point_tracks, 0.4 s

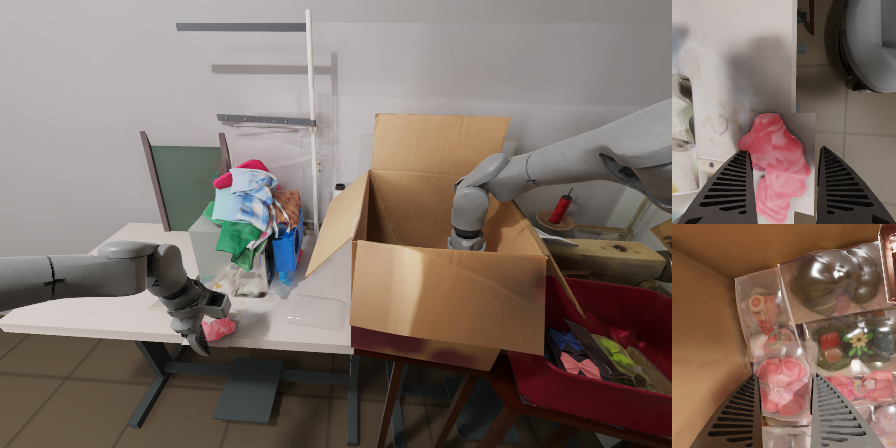R 349 219 761, 17 83 53, -91 -6 40, 68. L -339 305 749, 1 70 71, -6 71 -70, 90. Base. Camera 662, 1 -85 -53
0: (463.5, 270.3, 0.698)
1: (478.0, 304.9, 0.744)
2: (443.5, 299.3, 0.779)
10: (196.7, 314.3, 0.664)
11: (205.3, 355.1, 0.711)
12: (220.3, 315.5, 0.788)
base: (0.000, 0.000, 0.000)

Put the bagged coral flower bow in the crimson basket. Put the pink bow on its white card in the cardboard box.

0: (463.3, 270.3, 0.698)
1: (475.9, 304.6, 0.745)
2: (445.2, 299.7, 0.777)
10: (196.4, 314.5, 0.664)
11: (205.7, 353.4, 0.715)
12: (219.4, 317.5, 0.784)
